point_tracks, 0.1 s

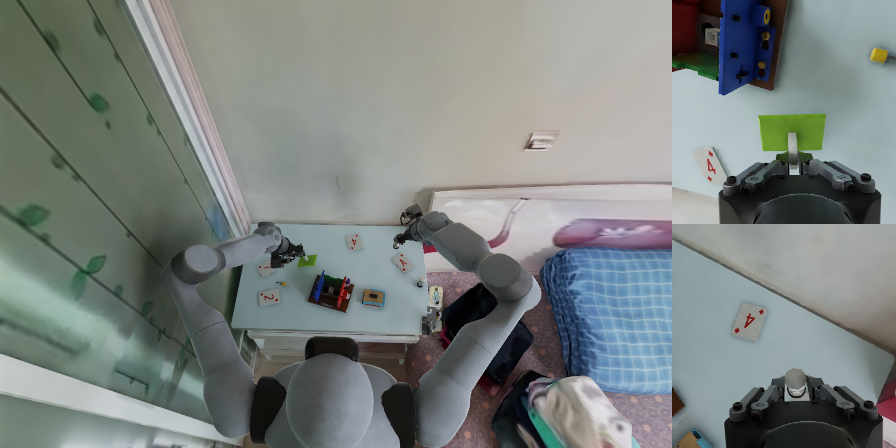R 244 58 1427, -23 17 96, 86 -43 28, 25. L -135 130 1491, 35 27 90, -94 14 32, 10. Camera 1396, -2 -56 -83
0: (410.2, 234.4, 1.312)
1: (392.8, 241.0, 1.421)
2: (402.0, 236.0, 1.434)
10: (290.0, 249.4, 1.384)
11: (300.2, 255.6, 1.496)
12: (306.7, 254.8, 1.487)

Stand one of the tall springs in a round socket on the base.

0: (403.6, 238.4, 1.303)
1: (387.6, 245.1, 1.412)
2: (393.3, 241.2, 1.421)
10: (290.4, 246.6, 1.381)
11: (302.4, 253.6, 1.490)
12: (306.7, 252.6, 1.484)
